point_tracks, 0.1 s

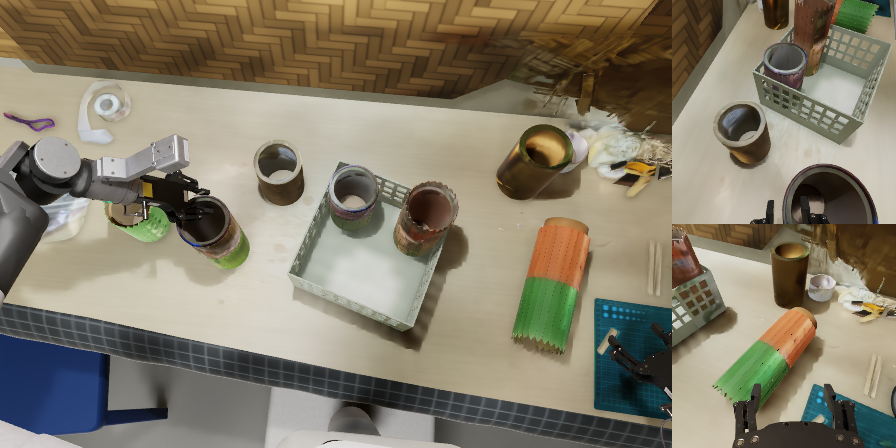R 501 189 801, -22 -60 77, 96 -26 7, 70. L -238 -40 864, 59 13 79, 16 95 -27, 30. Camera 1010, 0 -27 -96
0: (694.0, 401.0, 0.708)
1: (611.8, 344.9, 0.798)
2: (661.6, 330.1, 0.804)
10: (142.1, 189.2, 0.768)
11: (204.5, 214.5, 0.857)
12: (202.0, 188.5, 0.870)

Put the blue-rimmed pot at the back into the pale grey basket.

10: (141.9, 188.0, 0.767)
11: (204.3, 212.7, 0.856)
12: (201.8, 187.5, 0.869)
